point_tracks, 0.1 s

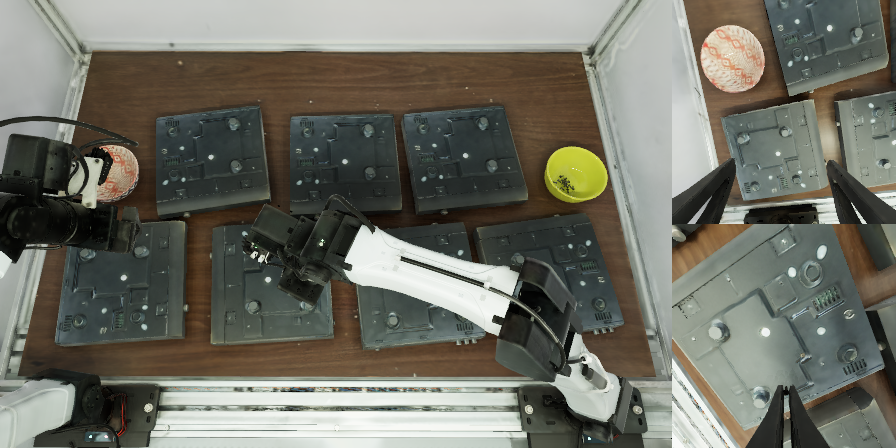R -58 89 810, -22 27 94, 41 -85 34, 4. L -357 3 748, 4 4 100, 99 13 -5, 88. Camera 861, 0 -36 -93
0: (314.1, 262.9, 0.698)
1: (298.5, 282.7, 0.806)
2: (304.6, 270.2, 0.814)
10: (60.6, 222.4, 0.628)
11: (141.5, 230.3, 0.745)
12: (74.7, 221.5, 0.750)

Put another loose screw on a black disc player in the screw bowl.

0: (317.0, 258.2, 0.672)
1: (301.4, 277.8, 0.782)
2: (306.7, 267.1, 0.788)
10: (60.7, 222.4, 0.628)
11: (141.6, 230.4, 0.745)
12: (74.6, 221.5, 0.750)
